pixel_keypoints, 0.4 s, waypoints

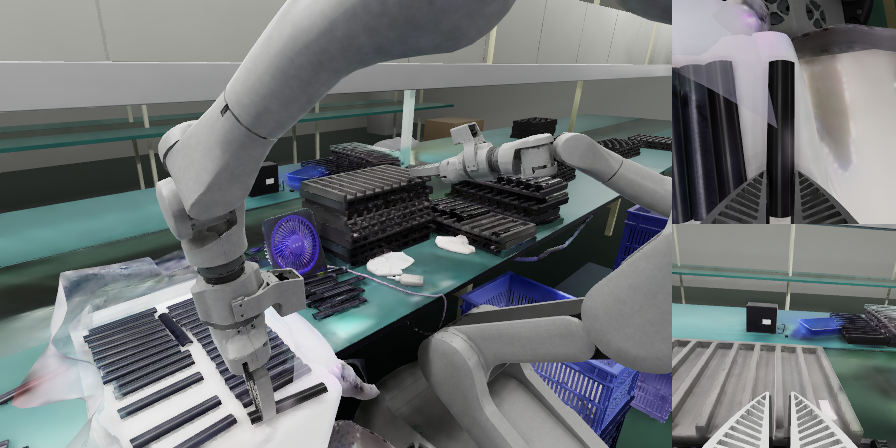R 220 -145 1128, -60 0 80, 77 -28 57, 14. L -107 273 611, 13 90 43, 53 30 -79, 19. Camera 490, 0 -93 -36

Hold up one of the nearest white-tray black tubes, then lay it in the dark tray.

R617403496575415490584411496 L411680500433783504425762496
